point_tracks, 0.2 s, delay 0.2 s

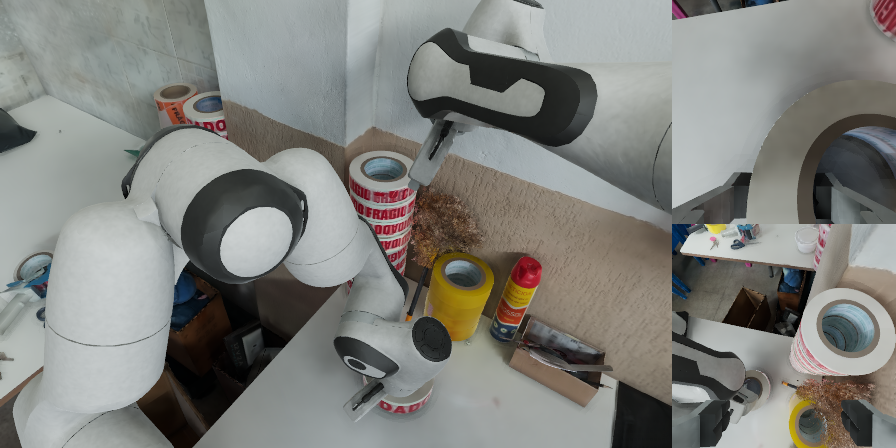R 147 -95 736, -27 65 71, 39 -60 70, 77. L 89 334 880, -20 57 80, 76 -42 49, 36. Camera 873, 0 -75 -66
0: (455.5, 108.9, 0.651)
1: (415.0, 183.2, 0.703)
2: (429.1, 154.1, 0.770)
10: (398.6, 370.8, 0.784)
11: (389.5, 380.1, 0.894)
12: (369.9, 397.0, 0.866)

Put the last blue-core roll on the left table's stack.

0: (455.5, 109.0, 0.651)
1: (414.7, 183.5, 0.702)
2: (429.1, 154.0, 0.771)
10: (355.4, 308.0, 0.746)
11: (345.3, 329.9, 0.848)
12: (337.5, 335.6, 0.838)
